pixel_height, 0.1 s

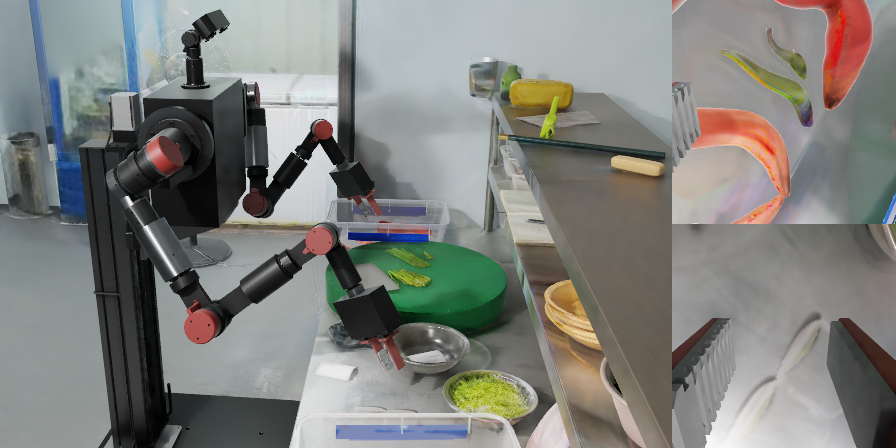R 115 798 1369, 46 85 -26, 49 -48 -73, 35. L 106 752 2171, 53 85 -6, 41 -32 -86, 70. Camera 875, 0 34 94, 100 0 0

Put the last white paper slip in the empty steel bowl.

R381360073513523507499 L372211124500500500500
